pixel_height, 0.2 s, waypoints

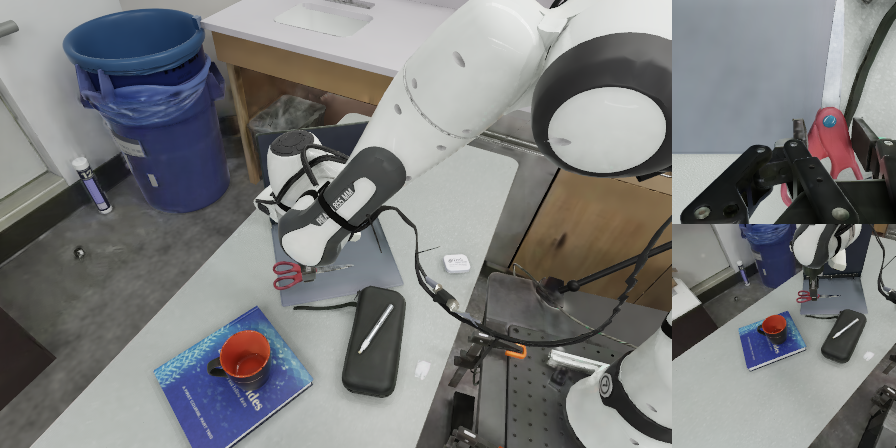R -62 710 533, 2 100 5, 19 5 -98, 35. Camera 809, 0 73 68, 100 0 0

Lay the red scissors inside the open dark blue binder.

R315252063496500501465
